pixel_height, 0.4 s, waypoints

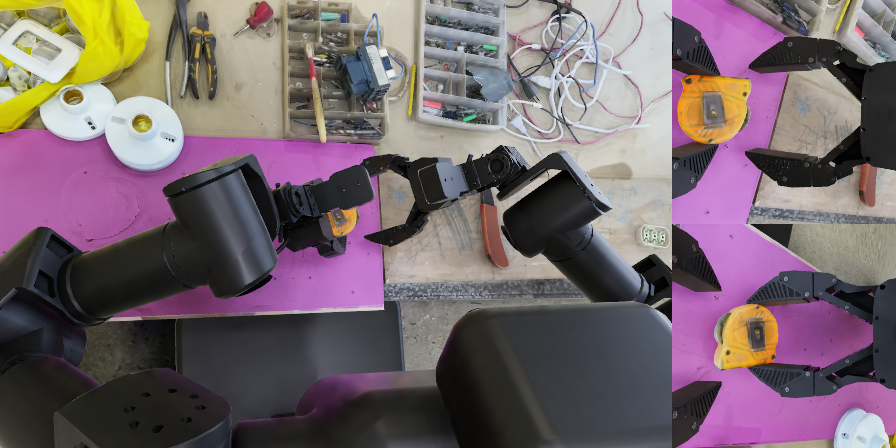R 231 788 139, -61 77 -19, -29 0 96, 90. L 184 780 123, 48 87 15, 30 0 -95, 66. Camera 853, 24 96 14, 97 -24 0

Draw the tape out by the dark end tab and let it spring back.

R352212061500500500499 L333218073500500500459
